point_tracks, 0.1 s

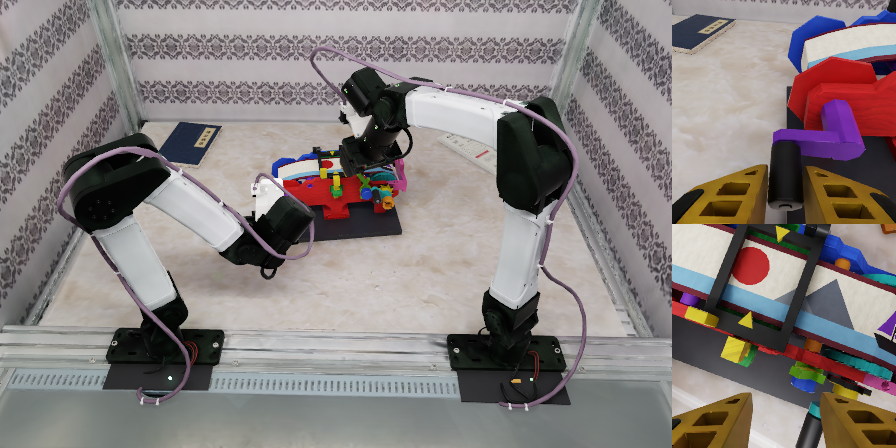R 50 -115 1069, -22 34 92, 89 -30 33, 34. L -132 -18 1086, -9 -38 92, 99 -8 7, 16. Camera 820, 0 -73 -69
0: (378.1, 138.6, 0.959)
1: (348.7, 170.9, 1.060)
2: (372.3, 163.7, 1.078)
10: (270.5, 238.8, 0.976)
11: (280.5, 214.3, 1.088)
12: (263.1, 215.7, 1.085)

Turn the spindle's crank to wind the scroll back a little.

0: (378.1, 138.5, 0.959)
1: (348.8, 170.8, 1.060)
2: (372.2, 163.6, 1.078)
10: (271.1, 241.3, 0.980)
11: (279.4, 217.6, 1.092)
12: (264.7, 218.2, 1.089)
